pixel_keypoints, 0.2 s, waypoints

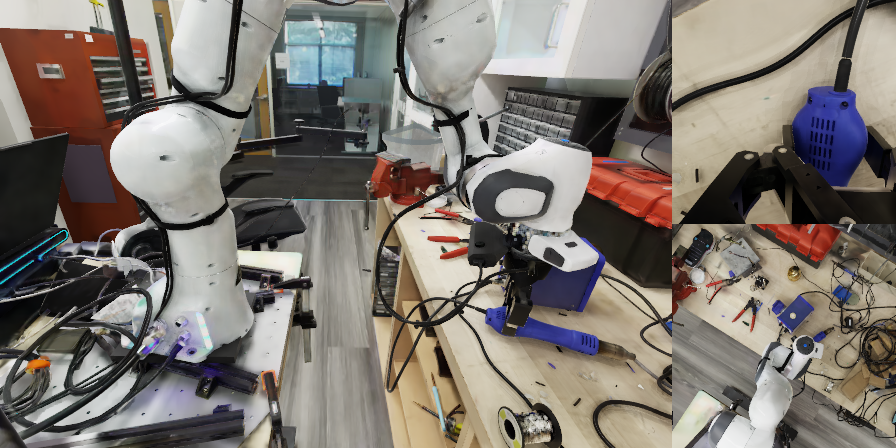R 336 188 636, -2 90 44, 39 -40 83, 56. Camera 465, 3 -90 -44

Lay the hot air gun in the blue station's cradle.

R690522460676615485675598436
